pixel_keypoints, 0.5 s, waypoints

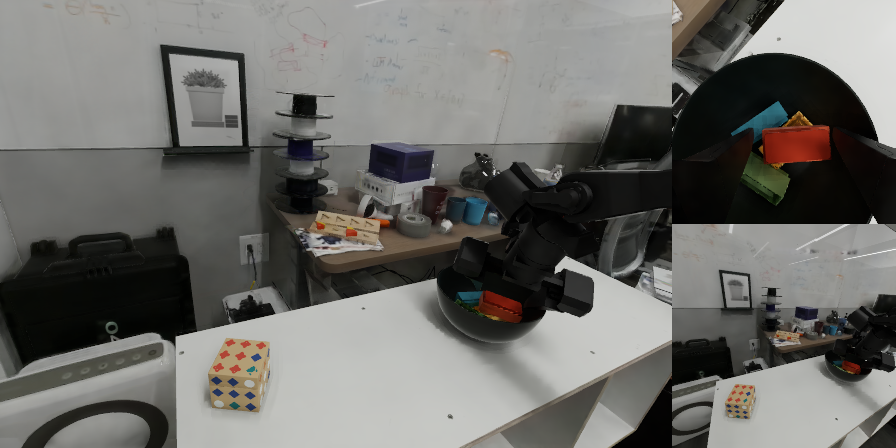R 284 120 555, 6 61 79, 89 33 -32, 73. Camera 371, 7 -92 -40

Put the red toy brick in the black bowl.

R742480335657543360732577366
